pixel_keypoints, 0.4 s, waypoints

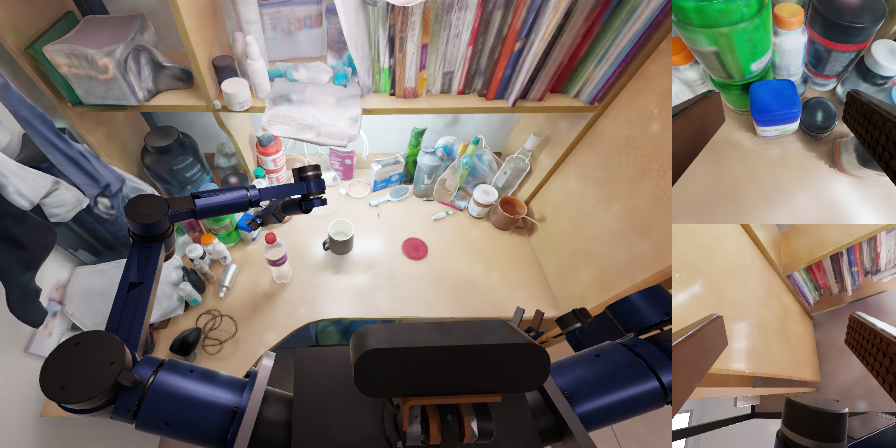R 548 240 872, 27 -96 -12, -89 -21 -41, 75. L -266 -36 1023, -65 5 76, 49 -74 47, 75. Camera 985, 0 -56 -83

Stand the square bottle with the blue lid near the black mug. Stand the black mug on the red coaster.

R636633512656594576650570561 L449488549434481537421513532
